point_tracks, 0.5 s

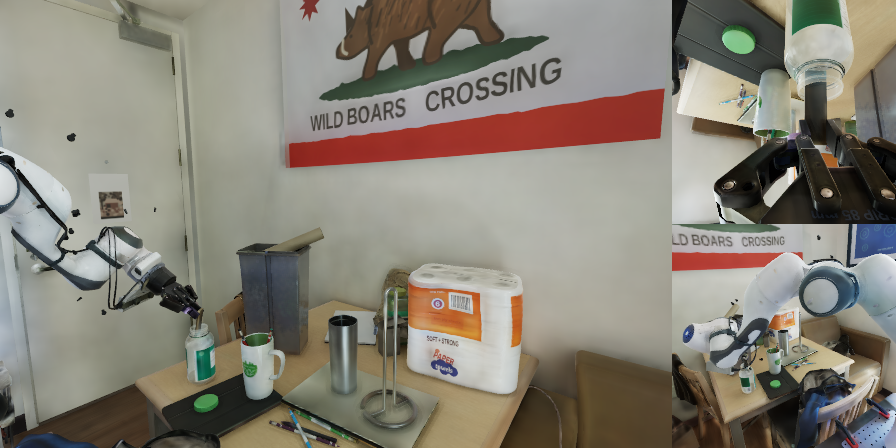R -407 258 968, 76 66 0, 9 -10 99, 23. Camera 569, -2 -99 -11
0: (165.5, 285.6, 0.968)
1: (192.7, 315.3, 0.947)
2: (200.1, 310.0, 0.989)

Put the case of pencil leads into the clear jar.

0: (165.0, 292.0, 0.972)
1: (194.3, 320.2, 0.965)
2: (197.7, 317.5, 0.985)
